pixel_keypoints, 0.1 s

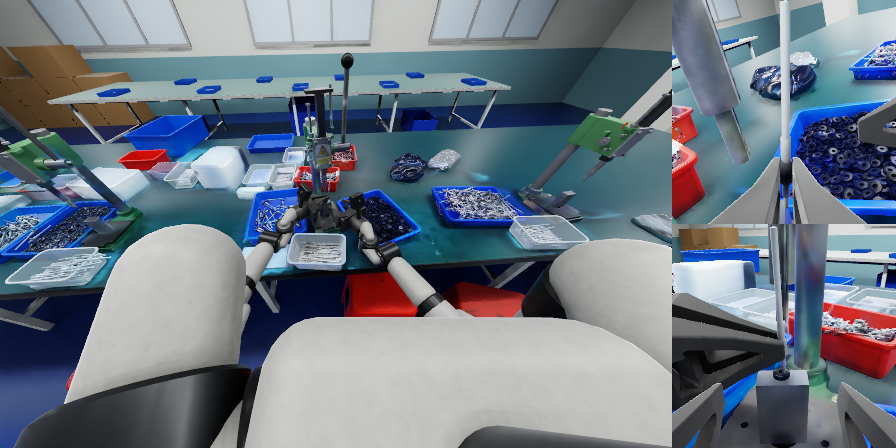R 5 -66 671, -62 -60 51, 79 -45 42, 60. L -37 -96 695, 78 -48 40, 62 70 -37, 6. Base. Camera 574, -1 -69 -72

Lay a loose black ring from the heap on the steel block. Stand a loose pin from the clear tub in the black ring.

R524503500492481496511465503 L462484503491463506488459500
